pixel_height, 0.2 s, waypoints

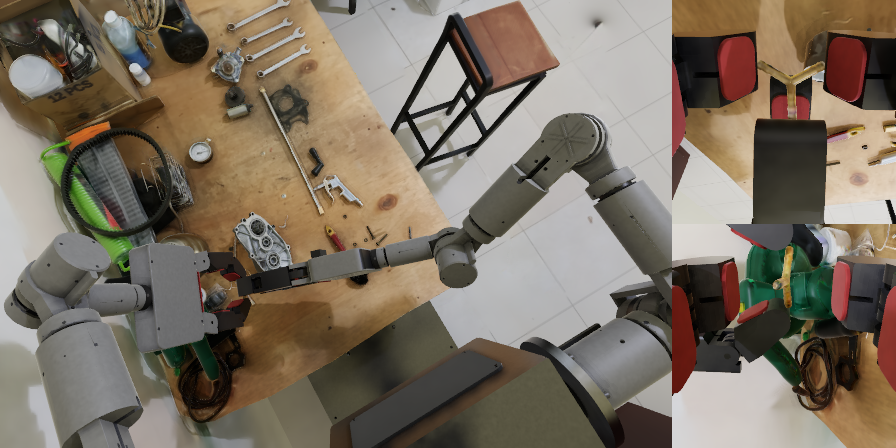R -182 892 17, -92 34 -19, 33 94 6, 77. L -217 904 7, 33 94 5, -15 0 99, 25. Camera 1056, 1 98 18, 100 -1 0

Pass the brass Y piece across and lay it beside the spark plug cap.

R255286164500500500490 L241291151500500500491
